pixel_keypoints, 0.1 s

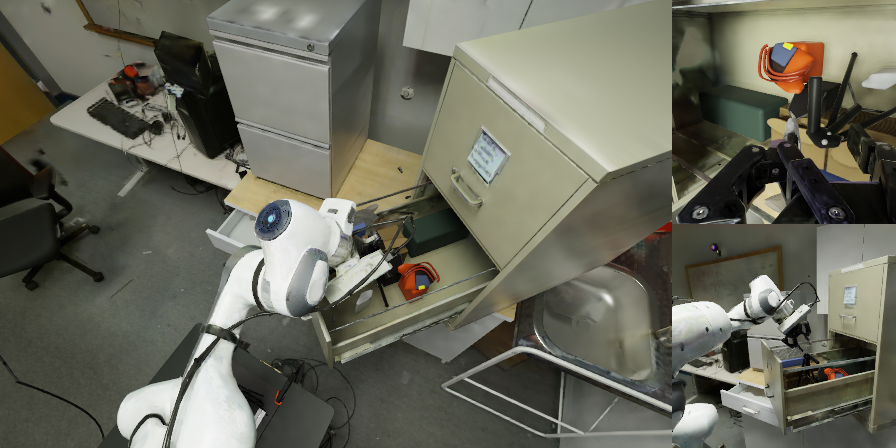R 80 85 755, 50 26 82, -77 57 29, 39. Camera 1098, 0 -57 -82

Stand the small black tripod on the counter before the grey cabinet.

R520552578551554569535571565
